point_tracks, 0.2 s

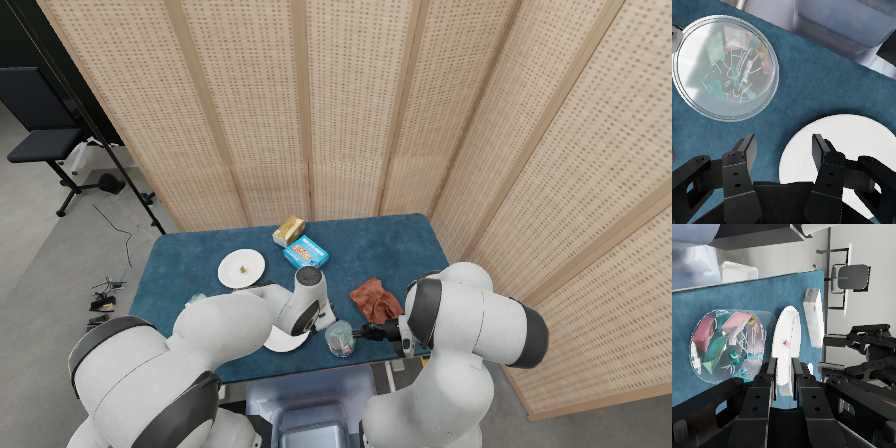R 75 389 982, -94 21 28, -35 -62 -70, 12. L -69 350 981, 0 65 76, -86 39 -33, 50. Camera 1108, 3 -65 -76
0: (390.9, 330.3, 0.948)
1: (358.6, 335.4, 0.993)
2: (355.9, 332.3, 0.971)
10: (314.2, 308.5, 0.890)
11: (307.6, 327.9, 0.970)
12: (325.0, 317.8, 0.993)

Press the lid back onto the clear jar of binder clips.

0: (390.9, 330.0, 0.949)
1: (358.1, 334.4, 0.989)
2: (356.4, 332.5, 0.975)
10: (314.3, 314.2, 0.879)
11: (306.4, 333.5, 0.957)
12: (323.9, 323.0, 0.982)
